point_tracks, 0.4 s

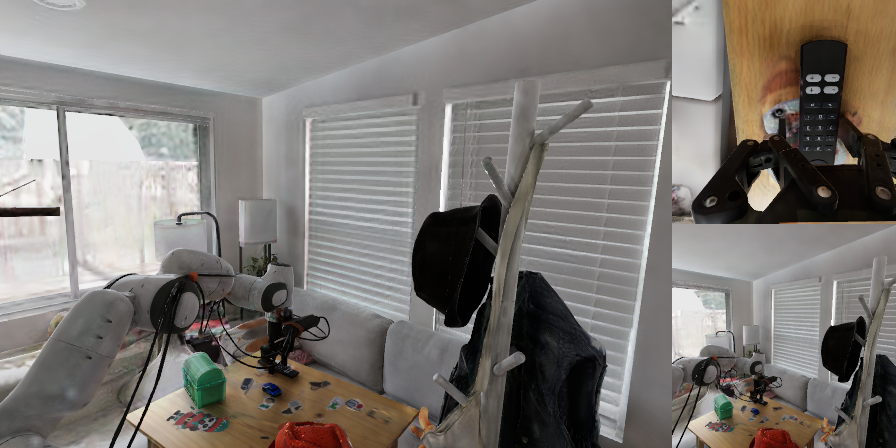R -188 466 1284, -4 99 14, -56 9 -82, 58. Camera 650, 3 -99 -14
0: (278.8, 332.4, 1.267)
1: (286.0, 362.9, 1.316)
2: (269.5, 372.4, 1.252)

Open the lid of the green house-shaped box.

0: (279.3, 317.2, 1.261)
1: (288.1, 348.1, 1.314)
2: (269.2, 358.1, 1.240)
